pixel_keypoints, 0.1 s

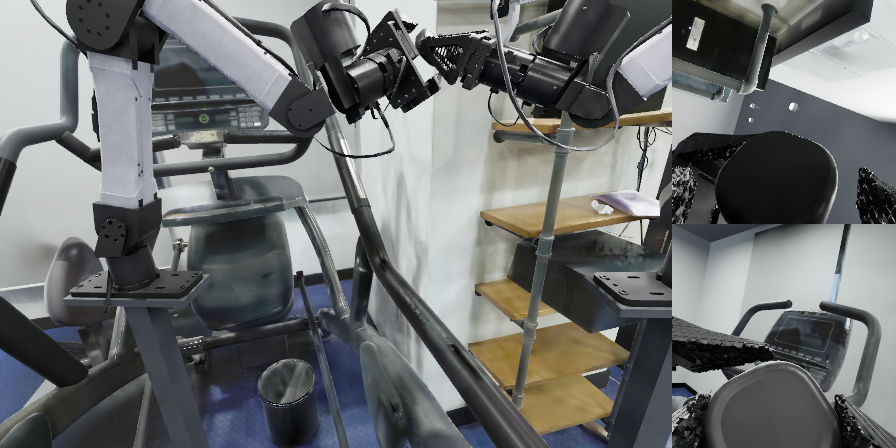R 156 -284 507, -81 -49 31, 55 -48 68, 59. L 139 -272 509, 67 -53 52, -54 -83 -16, 81. Camera 345, -7 -93 -35

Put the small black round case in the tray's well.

R672272500594235529602232474 L543279507574204503603286502
